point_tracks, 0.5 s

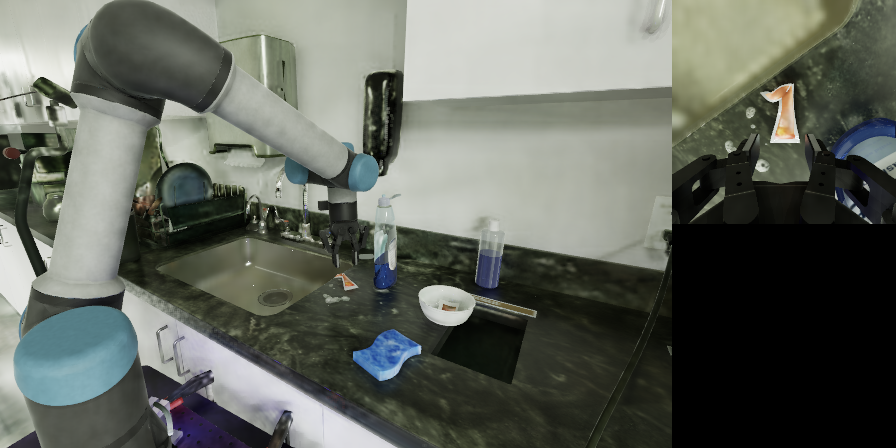R 26 95 879, 6 99 16, 94 -10 32, 42. Camera 410, -1 -96 -28
0: (343.3, 215.1, 0.860)
1: (334.8, 261.1, 0.869)
2: (356.3, 257.9, 0.889)

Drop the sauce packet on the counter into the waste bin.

0: (344.5, 215.7, 0.867)
1: (336.2, 261.4, 0.875)
2: (357.3, 258.1, 0.896)
